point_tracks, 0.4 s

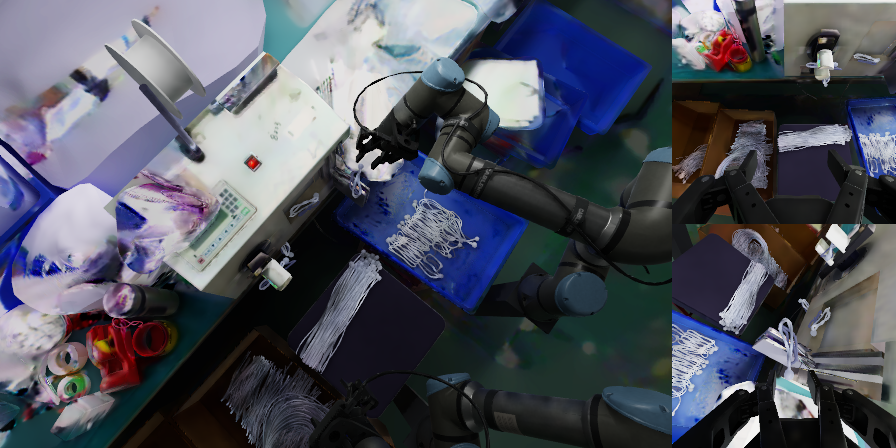R 80 -165 993, -47 45 76, -88 -30 -36, 44. L -14 356 760, -37 -11 92, 63 -76 17, 87. Camera 1147, 0 -23 -97
0: (393.2, 132.2, 0.902)
1: (376.8, 165.7, 1.004)
2: (356.1, 156.8, 0.981)
10: (354.2, 438.3, 0.649)
11: (345.9, 378.9, 0.769)
12: (312.1, 423.4, 0.750)

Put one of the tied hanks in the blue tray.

0: (386.8, 140.6, 0.924)
1: (371.5, 172.5, 1.027)
2: (351.1, 164.0, 1.004)
